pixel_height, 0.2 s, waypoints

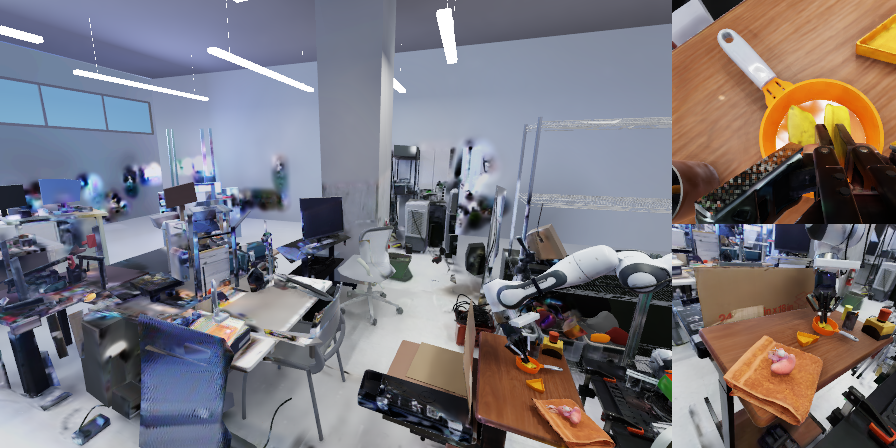R 802 850 1165, 30 83 -47, -89 6 -46, 9. Camera 888, 0 22 98, 100 0 0

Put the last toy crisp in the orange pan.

R526360039500500500491
